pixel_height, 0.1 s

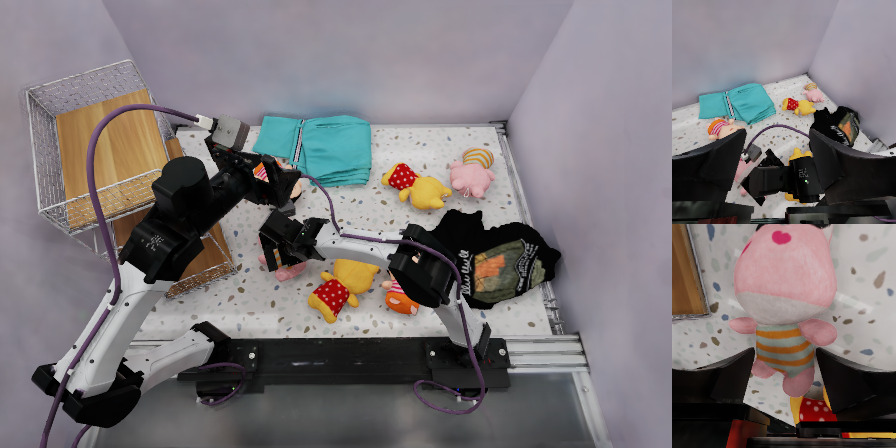R -134 923 396, -32 85 41, 91 16 39, 88. L -118 551 419, 54 14 83, 84 -19 -51, 89. Camera 980, -1 88 47, 100 1 0

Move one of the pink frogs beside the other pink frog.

R288262031499501499501
